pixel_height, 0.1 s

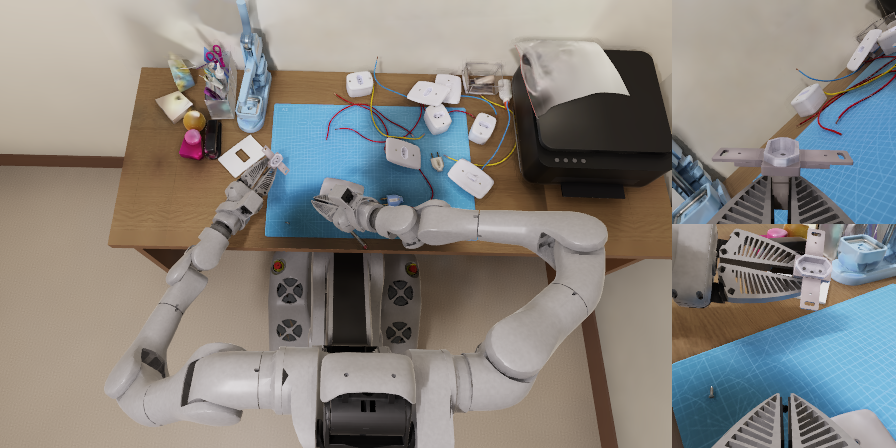R -31 1178 489, -61 65 44, 53 -7 84, 4. L -162 1167 605, 45 16 88, 68 57 -46, 12. Camera 1252, 2 94 34, 100 -2 0

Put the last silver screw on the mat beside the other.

R314210068507508516498 L271162085500500500488
